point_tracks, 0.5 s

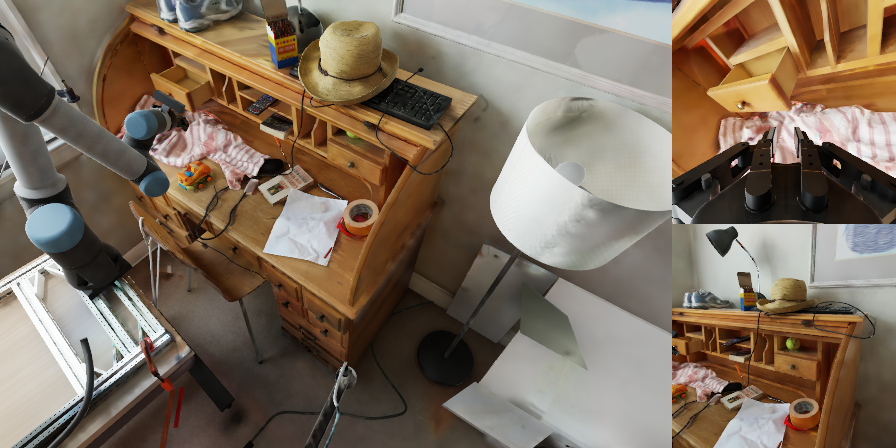R -551 -376 1312, -3 -36 93, 85 48 21, 23. Camera 1024, 0 -61 -79
0: (163.9, 119.4, 1.200)
1: (171.9, 112.8, 1.307)
2: (183.5, 119.4, 1.316)

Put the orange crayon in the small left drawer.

0: (190.4, 127.0, 1.153)
1: (189.1, 132.2, 1.265)
2: (202.7, 133.3, 1.274)
